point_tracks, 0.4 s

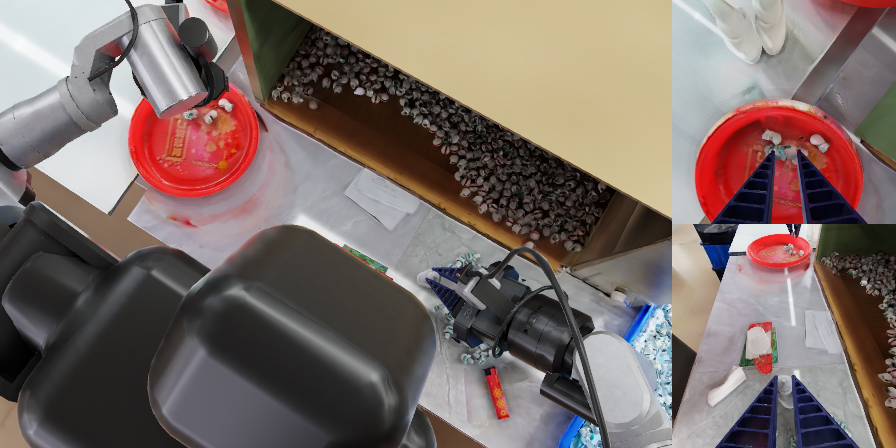R 141 75 1042, -69 -35 63, 56 -82 15, 16. L -220 -201 1137, -4 -8 100, 100 -9 3, 23. Camera 1139, 0 -18 -98
0: (505.0, 312.5, 0.967)
1: (427.8, 286.9, 1.040)
2: (441.1, 266.2, 1.045)
10: (181.5, 86.0, 1.018)
11: (208.6, 93.5, 1.138)
12: (180.7, 95.7, 1.137)

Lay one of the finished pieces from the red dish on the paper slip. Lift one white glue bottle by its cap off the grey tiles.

0: (508.5, 314.2, 0.945)
1: (430.2, 286.8, 1.018)
2: (441.3, 269.2, 1.023)
10: (267.4, 162.9, 1.008)
11: (272.3, 136.7, 1.119)
12: (249.3, 143.7, 1.117)
